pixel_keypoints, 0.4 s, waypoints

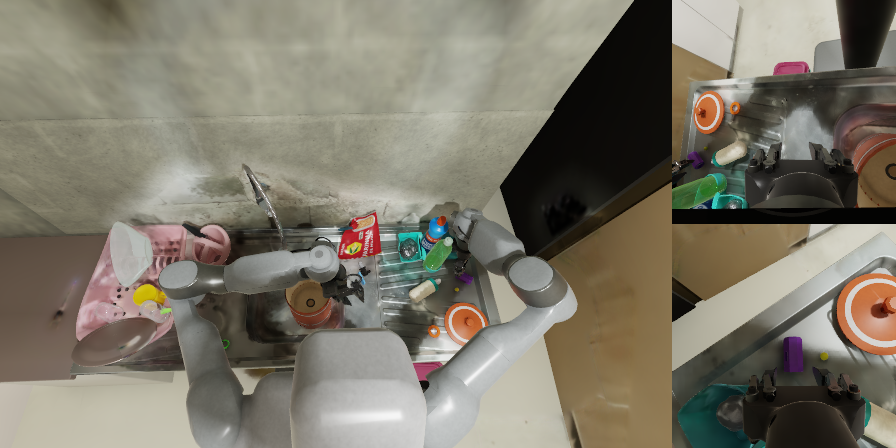R 478 176 1269, 22 57 79, -52 76 -39, 57. L 68 257 1094, 39 56 73, -92 28 28, 45. Camera 1378, 1 -47 -88

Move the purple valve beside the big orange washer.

R627546499628555501619583498 L496591467492607481508616485
